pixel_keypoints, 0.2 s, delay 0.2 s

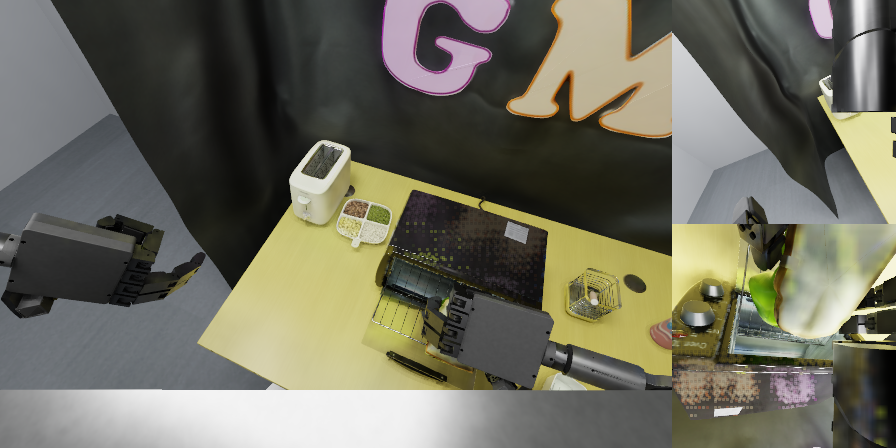R 277 220 674, 27 2 96, 52 84 -16, 87, tips -104 -28 156, -159 -125 148, -131 -142 151, -52 -80 41, -34 -101 42. L -400 29 581, -29 -53 80, 96 -21 20, 163, tips -105 6 160, -199 182 118, -177 207 118, -47 84 40, -29 104 40. Base. Camera 850, 0 -59 -81

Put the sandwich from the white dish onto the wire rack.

R631674533610615526637677529t500501500i500500500m501501500r500500500l500500499 L261591500333509499227541501t500500500l500500499 B500500500
